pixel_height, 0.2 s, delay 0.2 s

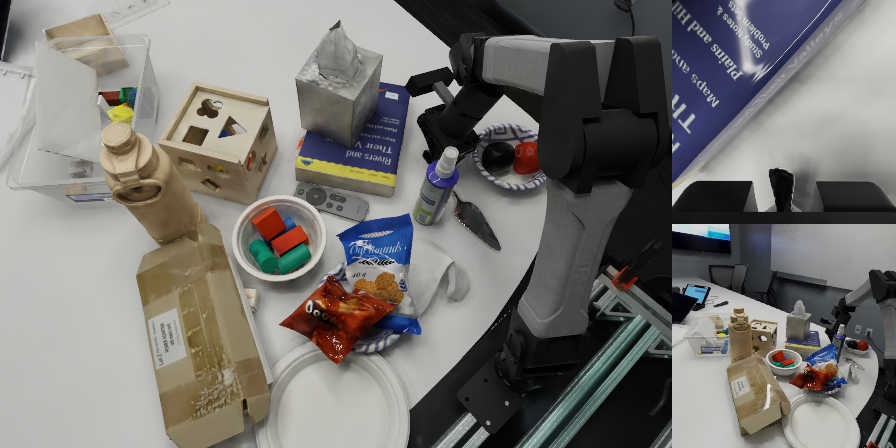R 199 679 444, -30 95 -2, 81 26 53, 10. Camera 701, 0 89 45, 100 0 0

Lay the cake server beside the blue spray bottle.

R441174022501500500522
